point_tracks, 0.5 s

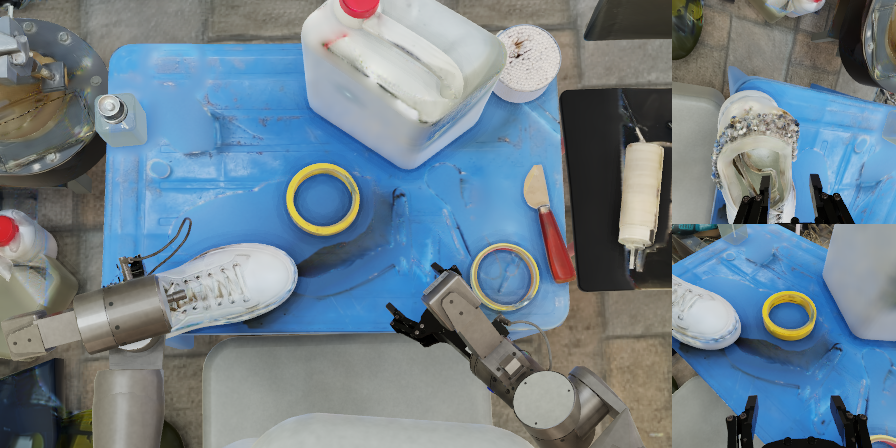R 103 85 1162, -51 -45 74, 74 -66 12, 69. L -243 78 1161, -15 -8 99, -27 -96 -12, 37. Camera 1271, 0 -18 -98
0: (476.5, 342.8, 1.073)
1: (391.6, 315.0, 1.157)
2: (443.1, 268.1, 1.167)
10: (137.4, 300.9, 1.043)
11: (136.9, 264.1, 1.158)
12: (150.1, 306.7, 1.164)

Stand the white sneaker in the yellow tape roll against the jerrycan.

0: (476.4, 342.8, 1.073)
1: (391.1, 315.4, 1.156)
2: (443.3, 267.8, 1.167)
10: (140.8, 283.9, 1.083)
11: (147.4, 273.5, 1.202)
12: (151.7, 288.2, 1.202)
